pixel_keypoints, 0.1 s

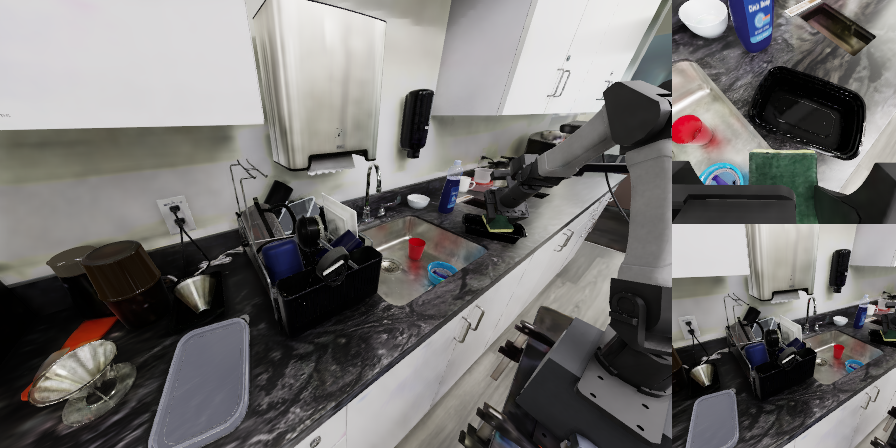R 580 -4 749, 21 34 92, 98 0 -22, 62. Camera 620, -1 -88 -47

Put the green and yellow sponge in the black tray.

R681474533655491530678494521
